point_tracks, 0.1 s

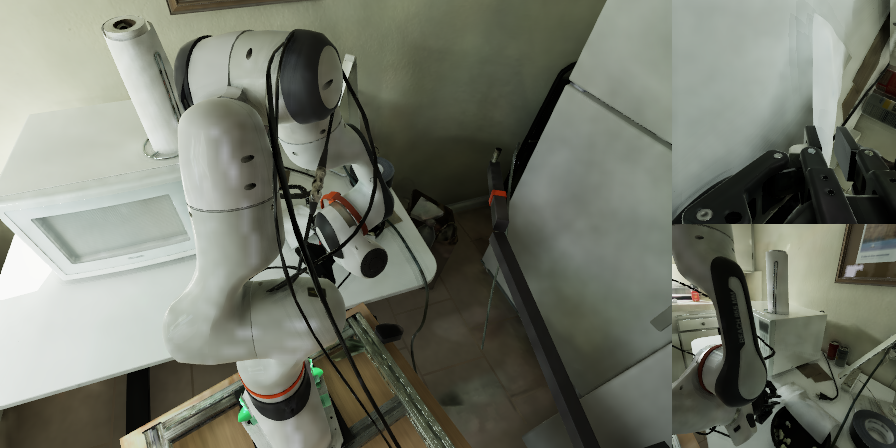R -59 17 1064, -40 -19 89, -52 -76 -40, 19. Camera 862, 0 -67 -74
0: (332.1, 239.1, 0.957)
1: (319.5, 234.6, 1.072)
2: (312.3, 224.7, 1.057)

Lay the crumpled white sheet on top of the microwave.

0: (331.8, 227.6, 0.932)
1: (316.7, 222.8, 1.044)
2: (312.9, 217.4, 1.036)
